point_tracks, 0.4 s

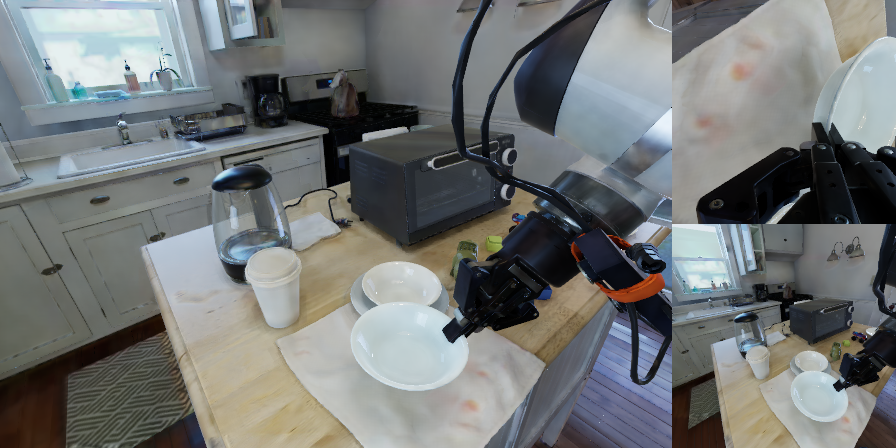R 148 133 400, -60 75 28, -78 -49 -38, 4. Camera 404, -6 -89 -46
0: (531.0, 262.0, 0.367)
1: (462.6, 335.4, 0.405)
2: (449.9, 328.3, 0.396)

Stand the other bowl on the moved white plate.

0: (530.5, 260.8, 0.367)
1: (460.2, 333.8, 0.402)
2: (449.9, 327.8, 0.395)
